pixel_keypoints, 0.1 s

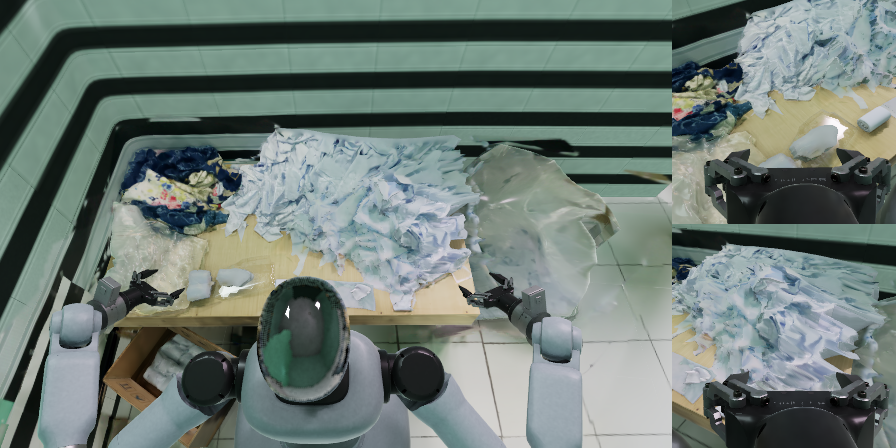R 395 159 1146, -33 -32 89, 92 -32 23, 102. L -480 161 1166, 36 -22 91, 85 49 -22, 102. Camera 1306, 0 -54 -84

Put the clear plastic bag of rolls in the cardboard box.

L316589535362598529337556534
